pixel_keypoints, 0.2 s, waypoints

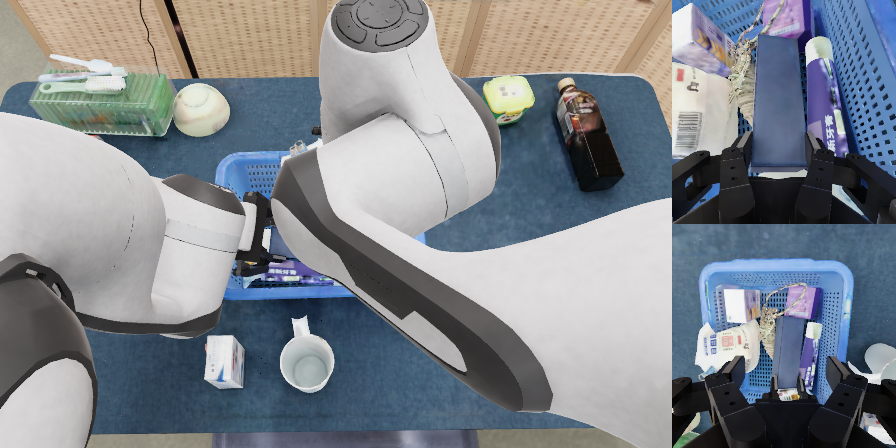R 28 -43 657, -1 31 95, 4 95 -31, 71. L -98 29 839, 52 17 84, -12 98 -12, 45. Camera 846, 0 -43 -90

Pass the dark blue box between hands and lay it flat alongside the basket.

R526391500519404501523502499 L393511504438563502445492505
